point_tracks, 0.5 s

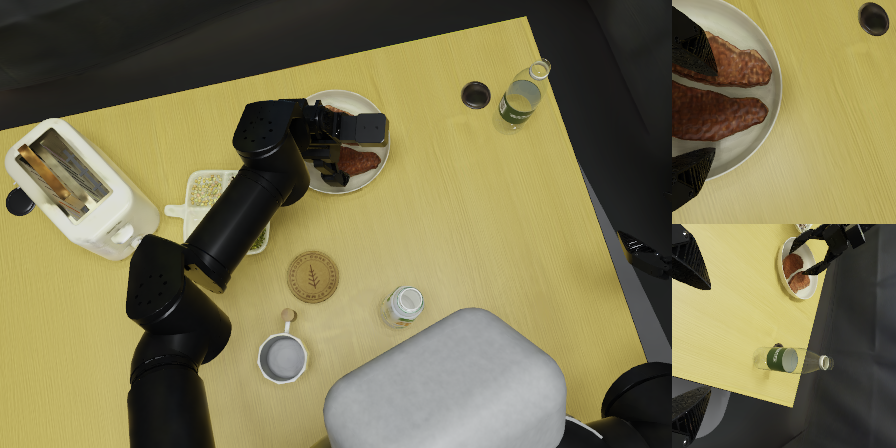R 457 -20 920, -49 -48 72, 79 -60 14, 92. L 24 -127 1142, 35 12 93, -10 99 -9, 71. Camera 1127, 0 -23 -97
0: (711.6, 251.4, 0.833)
1: (610.3, 233.0, 0.912)
2: (663.5, 188.9, 0.928)
10: (325.2, 140.7, 1.031)
11: (346.6, 180.4, 1.138)
12: (351.1, 133.0, 1.146)

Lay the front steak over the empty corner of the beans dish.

10: (326.0, 147.0, 1.057)
11: (347.6, 175.3, 1.166)
12: (349.9, 149.5, 1.171)
